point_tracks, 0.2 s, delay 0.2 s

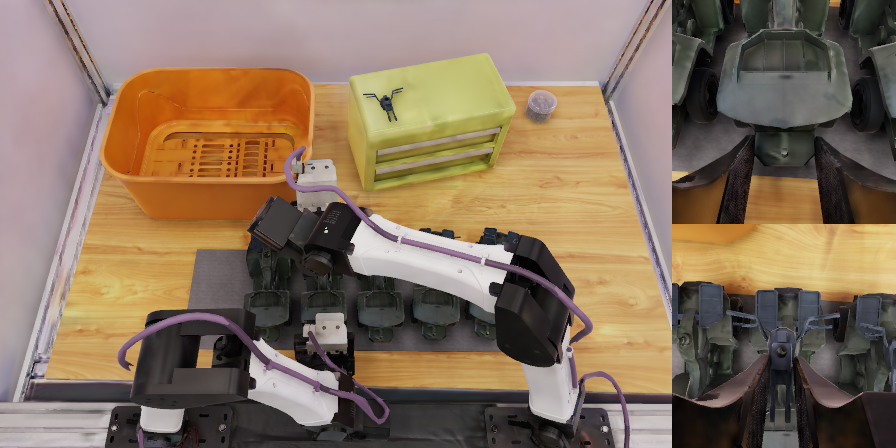R -30 30 938, -3 -24 97, 100 -5 2, 16. L -19 191 967, -3 -68 73, 100 -4 1, 42. Camera 969, -1 -51 -86
0: (317.8, 264.5, 0.822)
1: (307.2, 242.4, 0.938)
2: (328.5, 241.4, 0.939)
10: (326.1, 398.6, 0.880)
11: (342.7, 334.6, 0.968)
12: (306.7, 336.0, 0.967)

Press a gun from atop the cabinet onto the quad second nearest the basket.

0: (318.1, 267.1, 0.828)
1: (313.9, 243.3, 0.944)
2: (325.8, 242.7, 0.943)
10: (326.1, 398.6, 0.879)
11: (338.9, 334.7, 0.967)
12: (310.6, 335.8, 0.967)
